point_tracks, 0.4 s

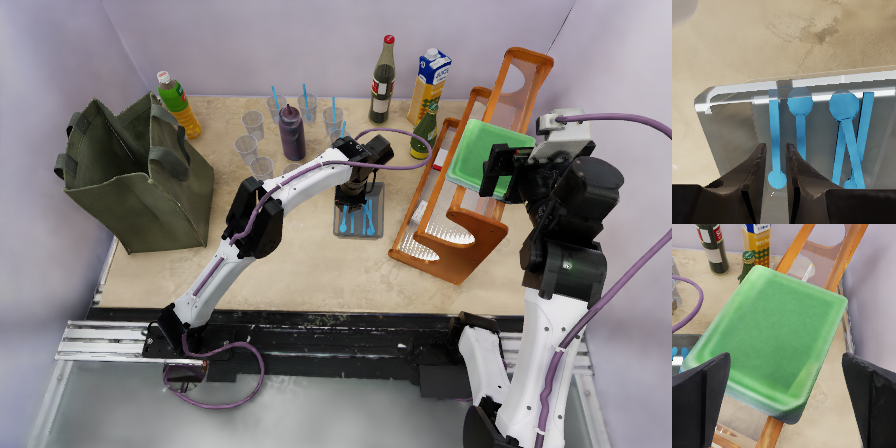R 311 -105 643, 5 -75 66, 100 -2 -9, 90. L 29 -47 998, -6 18 98, 99 15 3, 15. Camera 890, 0 -46 -89
0: (537.0, 213.8, 0.564)
1: (482.8, 164.3, 0.648)
2: (549.1, 162.1, 0.638)
10: (351.2, 194.8, 0.880)
11: (353.2, 207.5, 0.998)
12: (340.3, 205.5, 0.997)

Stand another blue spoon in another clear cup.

0: (537.1, 213.9, 0.564)
1: (482.8, 164.3, 0.648)
2: (549.1, 162.1, 0.638)
10: (351.8, 195.6, 0.886)
11: (353.4, 208.2, 1.005)
12: (340.9, 206.2, 1.003)
